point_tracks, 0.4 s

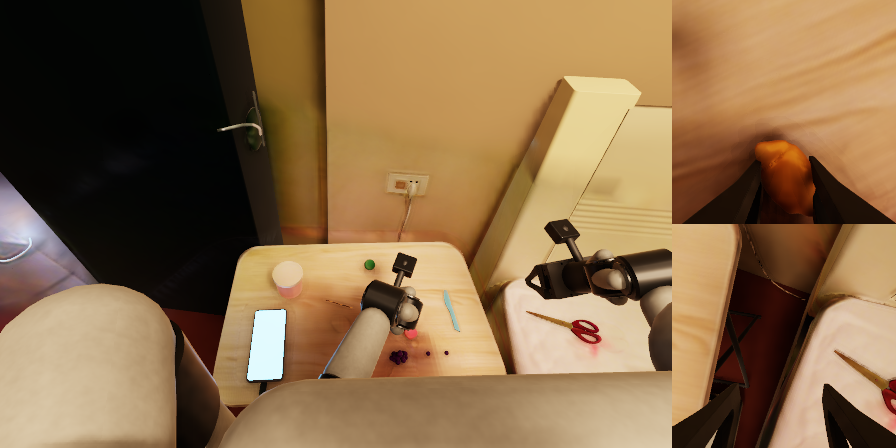R 434 117 702, -11 21 97, 98 -15 15, 52. L 132 188 767, 21 24 95, 91 31 -28, 27. Base. Camera 702, 0 -69 -72
0: (590.0, 276.2, 0.585)
1: (526.3, 282.4, 0.696)
2: (556.3, 276.5, 0.707)
10: (389.8, 304.7, 0.653)
11: (402.8, 309.2, 0.760)
12: (383.2, 301.5, 0.774)
base: (0.000, 0.000, 0.000)

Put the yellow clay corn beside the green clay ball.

0: (590.1, 276.2, 0.585)
1: (526.3, 282.5, 0.696)
2: (556.4, 276.5, 0.707)
10: (392.1, 293.0, 0.629)
11: (404.4, 298.2, 0.737)
12: (386.9, 291.5, 0.749)
